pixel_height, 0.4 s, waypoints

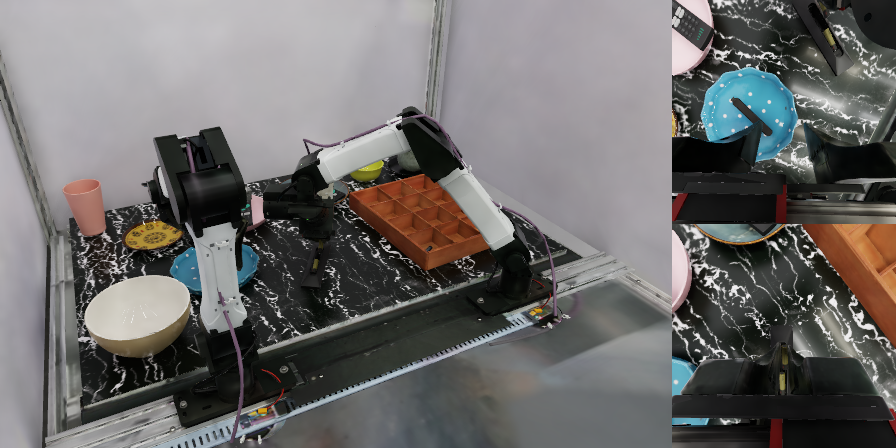R -36 649 1047, 11 64 76, 99 -3 -12, 9. L -230 623 923, 49 71 52, 74 -2 -67, 65. Camera 705, 0 51 86, 100 0 0

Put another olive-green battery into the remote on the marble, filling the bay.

R320234061508501503491 L229256082500500500501
